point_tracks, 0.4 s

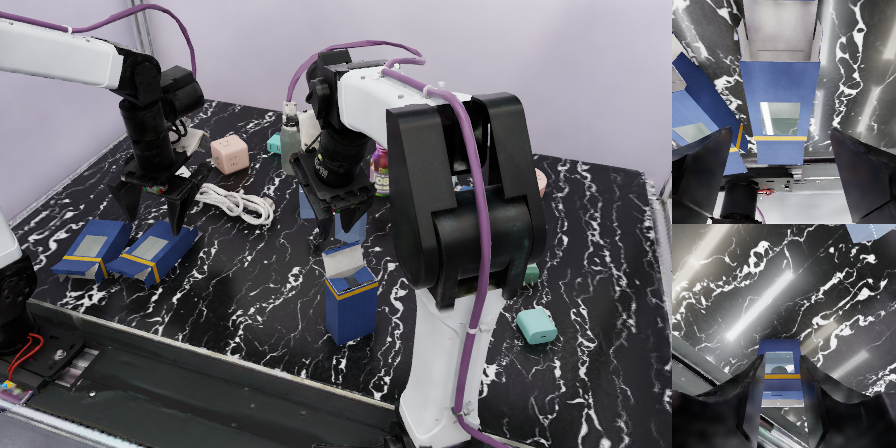R -4 1 799, -19 47 86, 89 -29 35, 30. L -293 -9 922, 2 74 67, 92 24 -30, 86. Camera 651, 0 -78 -63
0: (351.4, 179.3, 0.695)
1: (317.2, 230.3, 0.790)
2: (349.0, 219.9, 0.808)
10: (136.8, 157.4, 0.842)
11: (183.0, 226.2, 0.906)
12: (128.9, 210.6, 0.938)

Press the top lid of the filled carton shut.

0: (369.0, 211.8, 0.663)
1: (320.2, 234.9, 0.766)
2: (352.0, 224.3, 0.784)
10: (136.8, 157.4, 0.842)
11: (183.1, 226.3, 0.906)
12: (128.6, 210.6, 0.938)
